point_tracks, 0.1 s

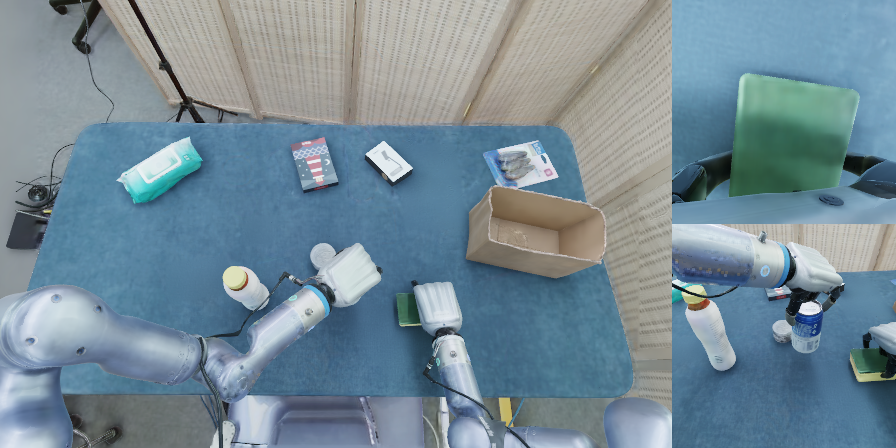R 192 193 815, -17 39 90, -19 -91 36, 58, tips -11 94 116, -24 144 132, -26 82 77, -42 82 68, -57 81 56. L 25 114 709, -1 37 93, 86 -47 20, 64, tips 8 87 123, 24 142 140, 34 78 102, 40 80 69, 56 80 59. Camera 854, 1 -37 -93
0: (444.6, 298.2, 0.707)
1: (425.7, 326.9, 0.801)
2: (416.3, 292.3, 0.829)
3: (-0.011, 0.094, 0.116)
4: (-0.024, 0.144, 0.132)
5: (-0.026, 0.082, 0.077)
6: (-0.042, 0.082, 0.068)
7: (-0.057, 0.081, 0.056)
10: (351.9, 266.1, 0.598)
11: (366.8, 271.5, 0.718)
12: (330.5, 293.0, 0.701)
13: (0.008, 0.087, 0.123)
14: (0.024, 0.142, 0.140)
15: (0.034, 0.078, 0.102)
16: (0.040, 0.080, 0.069)
17: (0.056, 0.080, 0.059)

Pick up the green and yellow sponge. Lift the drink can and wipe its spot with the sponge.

0: (445.6, 301.8, 0.705)
1: (423.6, 319.9, 0.807)
2: (419.7, 305.4, 0.819)
10: (351.8, 266.3, 0.598)
11: (356.7, 277.5, 0.713)
12: (340.9, 286.9, 0.706)
